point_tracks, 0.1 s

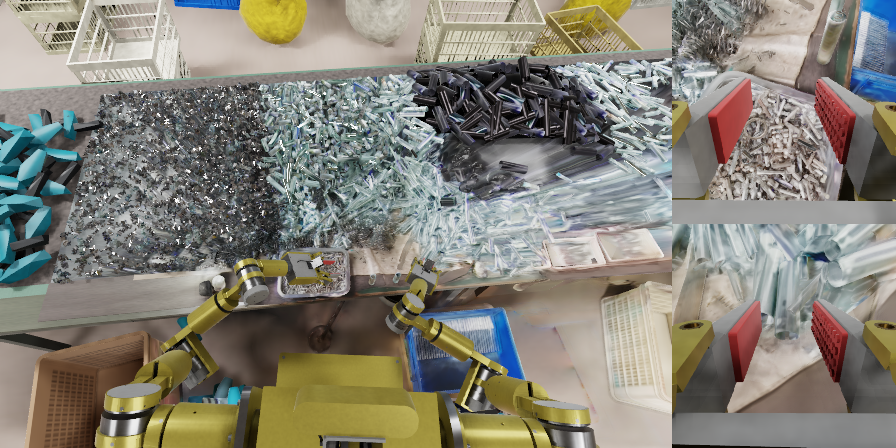R 333 144 1294, 35 -21 91, 86 46 -22, 35. L -9 151 1208, 67 10 74, 35 83 -43, 43. Camera 1249, 1 -46 -89
0: (423.5, 274.8, 1.184)
1: (420.7, 260.0, 1.300)
2: (434.6, 267.3, 1.288)
10: (307.7, 268.4, 1.120)
11: (336.7, 276.9, 1.195)
12: (330.2, 260.5, 1.222)

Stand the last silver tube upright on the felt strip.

0: (424.1, 273.7, 1.200)
1: (421.1, 259.1, 1.315)
2: (435.2, 266.6, 1.303)
10: (307.7, 268.4, 1.120)
11: (336.7, 277.0, 1.195)
12: (330.2, 260.4, 1.222)
